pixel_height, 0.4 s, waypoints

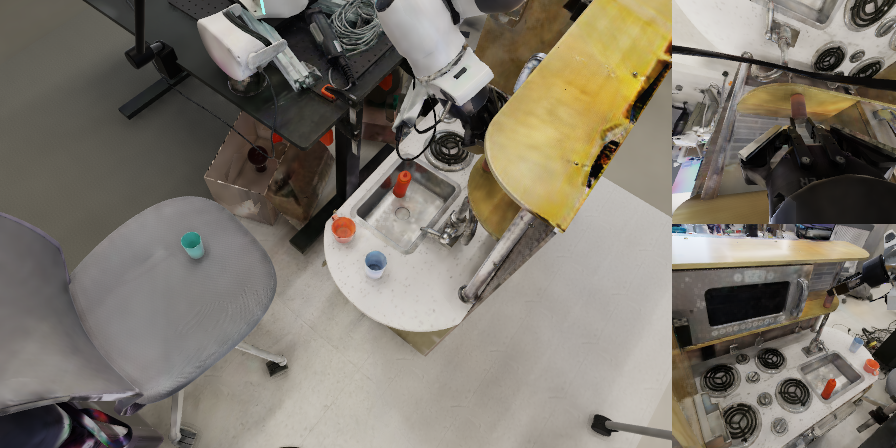R 293 627 475, 62 74 -25, 37 0 93, 25. Camera 934, 0 89 45, 100 0 0

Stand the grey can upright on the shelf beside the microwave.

R498150305500501500475
